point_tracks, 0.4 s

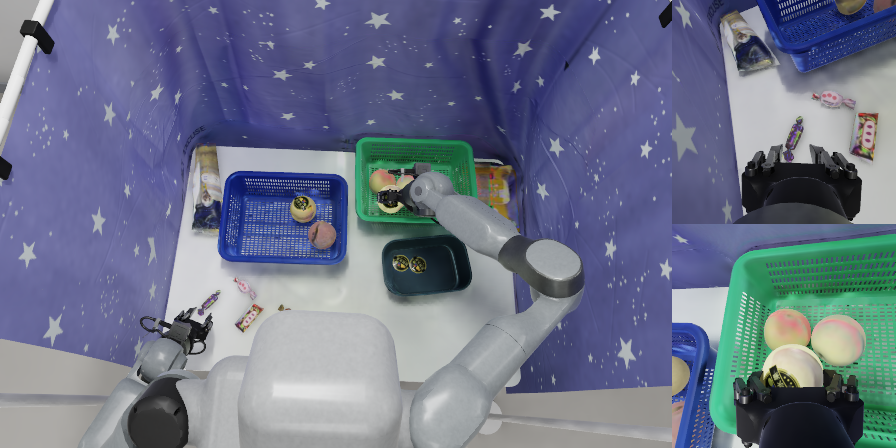R 162 -74 1447, -23 0 97, 97 1 23, 77. L -368 244 1346, 4 -24 97, 92 39 5, 42. Camera 1416, 1 -34 -94
0: (405.7, 196.6, 1.330)
1: (375.2, 198.7, 1.436)
2: (406.0, 199.2, 1.458)
10: (187.9, 331.9, 1.230)
11: (213.2, 316.6, 1.348)
12: (192.0, 308.0, 1.345)

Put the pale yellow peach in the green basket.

0: (405.2, 203.1, 1.368)
1: (376.7, 205.1, 1.474)
2: (404.5, 205.5, 1.495)
10: (187.8, 331.8, 1.230)
11: (213.0, 316.5, 1.348)
12: (192.0, 307.9, 1.344)
